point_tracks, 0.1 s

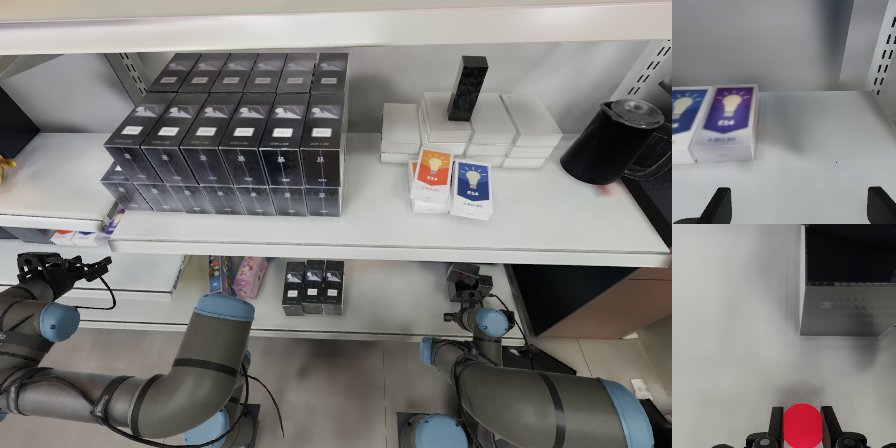R 445 343 1161, 5 22 97, 100 2 -5, 28. L -700 101 912, 7 -35 93, 100 2 -7, 88. Camera 1187, -3 -61 -80
0: (467.6, 319.0, 1.044)
1: (449.4, 316.3, 1.162)
2: (462.4, 316.7, 1.160)
10: (58.9, 280.0, 0.800)
11: (113.3, 259.1, 0.909)
12: (78.4, 258.1, 0.916)

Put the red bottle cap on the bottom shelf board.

0: (465.4, 321.3, 1.062)
1: (451.3, 318.6, 1.179)
2: (456.8, 318.7, 1.178)
